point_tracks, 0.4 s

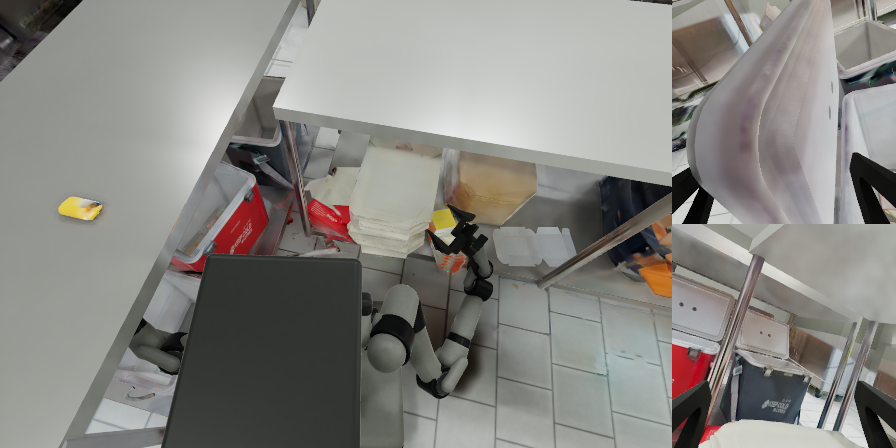R 299 -12 987, -76 -63 -14, 64 -77 3, 90. L -627 -72 936, 14 -79 60, 91 34 24, 83. Camera 1449, -2 -47 -88
0: (470.1, 246.1, 1.004)
1: (428.5, 234.6, 0.985)
2: (452.6, 205.1, 0.988)
10: (79.0, 233.0, 0.865)
11: (124.6, 204.0, 0.949)
12: (84.1, 190.4, 0.924)

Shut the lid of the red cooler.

0: (470.0, 246.0, 1.004)
1: (428.3, 234.6, 0.985)
2: (452.6, 205.0, 0.988)
10: (80.7, 237.2, 0.851)
11: (128.5, 210.8, 0.943)
12: (88.8, 192.9, 0.910)
